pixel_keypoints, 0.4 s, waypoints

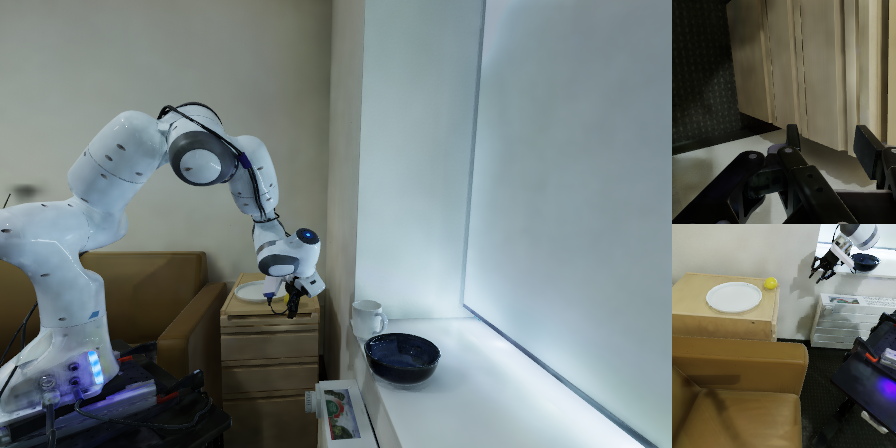R -153 296 1138, -22 76 61, -1 -62 78, 46. Camera 709, 1 -99 -13

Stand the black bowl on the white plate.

R480568349475628340477600360
